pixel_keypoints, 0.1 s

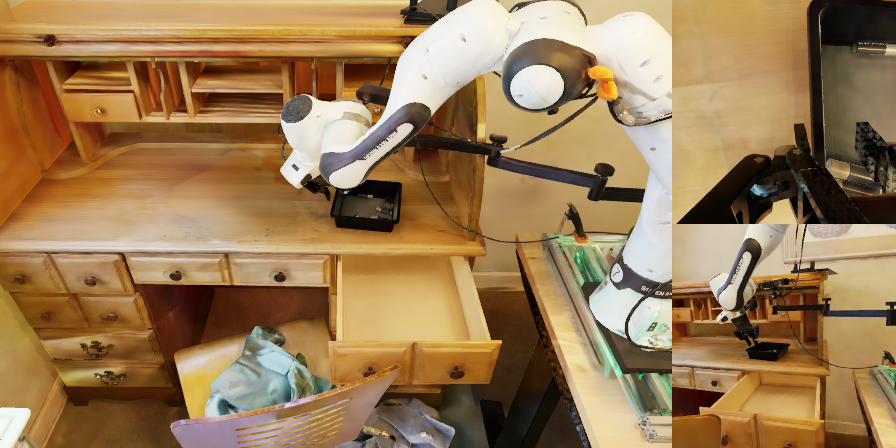R -1 -75 1228, 22 44 87, 97 -4 -22, 37. Camera 788, 0 -77 -63

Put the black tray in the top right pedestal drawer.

R491424517489462516513460515
